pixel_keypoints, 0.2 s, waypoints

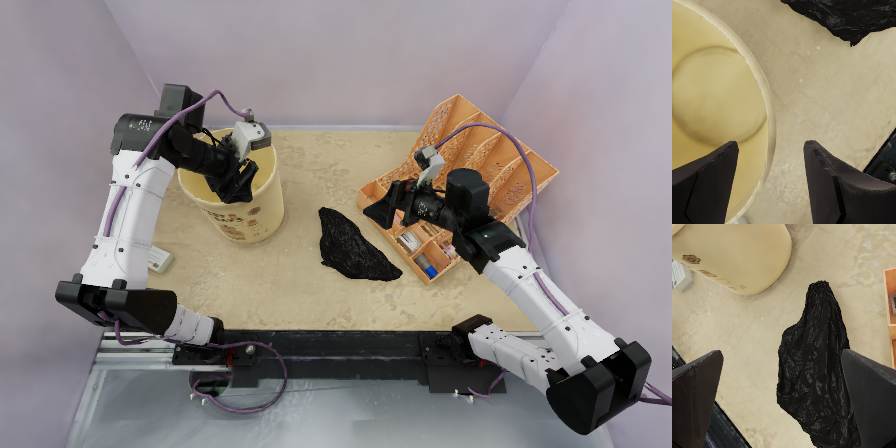R 101 -43 714, -72 -38 58, 68 -24 69, 88. L -198 -79 692, 50 12 86, 53 74 -42, 50. Camera 857, 1 -48 -88

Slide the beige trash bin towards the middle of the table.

L362428510418467506403431510
